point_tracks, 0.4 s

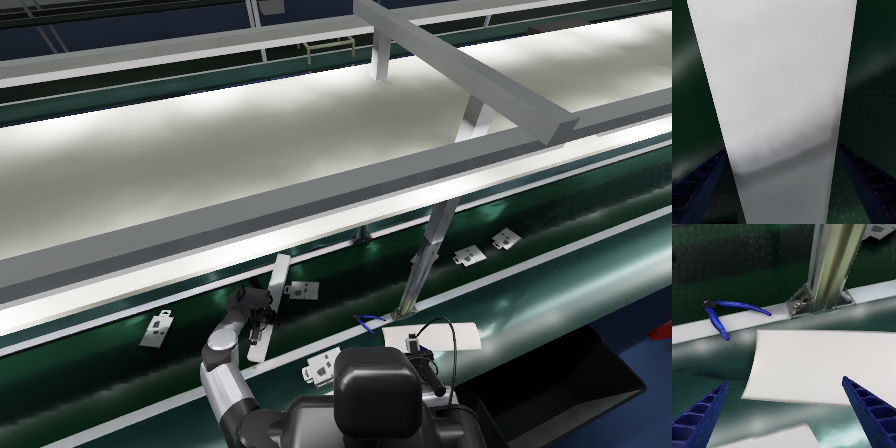R 265 480 1159, -13 -22 97, 99 -12 10, 103. L -302 436 1295, 1 65 76, -99 -9 9, 103. Camera 1284, -2 -65 -76
0: (415.4, 367.7, 1.043)
1: (388.3, 349.1, 1.153)
2: (418.6, 344.0, 1.166)
10: (261.4, 312.1, 1.203)
11: (253.4, 322.0, 1.300)
12: (280.7, 325.3, 1.289)

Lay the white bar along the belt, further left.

10: (261.0, 312.6, 1.208)
11: (259.0, 323.3, 1.302)
12: (274.2, 324.9, 1.296)
